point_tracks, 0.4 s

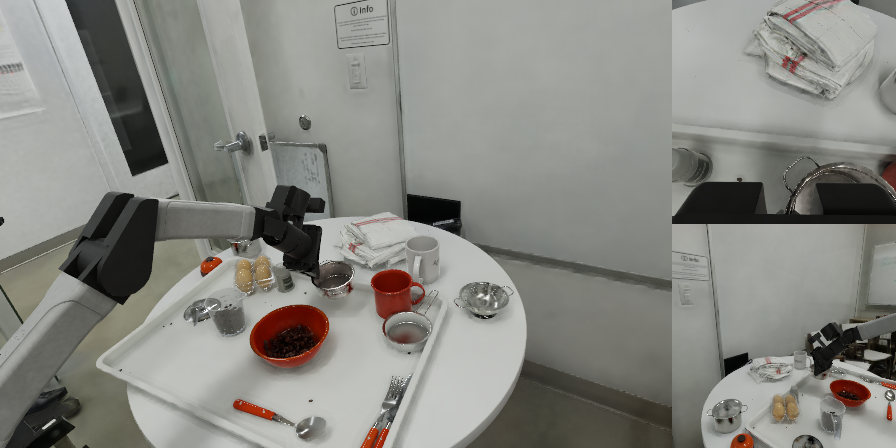R -48 117 897, 38 32 87, 91 3 -41, 6. Camera 592, -14 -89 -44
0: (289.4, 263.0, 0.793)
1: (310.0, 274.7, 0.903)
2: (320.0, 275.6, 0.892)

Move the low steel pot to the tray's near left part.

0: (224.6, 238.6, 0.757)
1: (256.0, 253.9, 0.865)
2: (263.4, 254.7, 0.856)
